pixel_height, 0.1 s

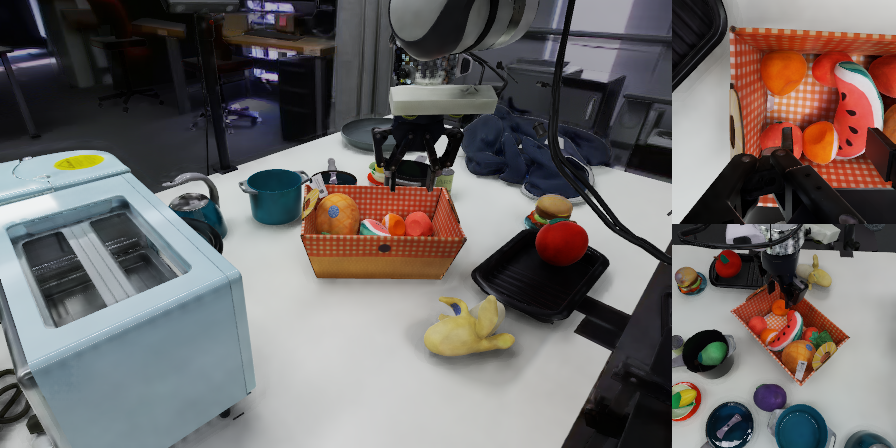R 125 303 625, 0 100 0, -100 0 -4, 58. Camera 454, 0 52 86, 100 0 0

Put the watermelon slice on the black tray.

R402187148500497499501
